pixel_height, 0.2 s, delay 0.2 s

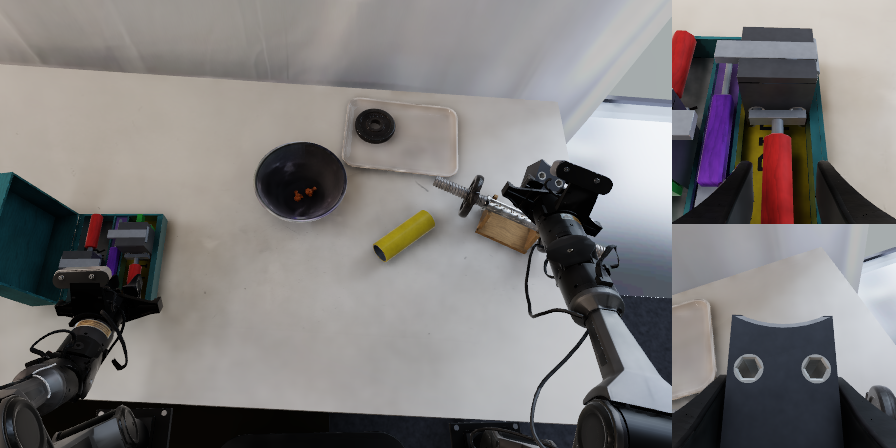R 390 669 386, 22 54 81, 92 16 -35, 53. L -338 792 247, -1 64 77, 100 -2 3, 34. Camera 867, 4 91 42, 100 -5 0

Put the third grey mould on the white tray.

R495138185491471501459 L123278082503500501500
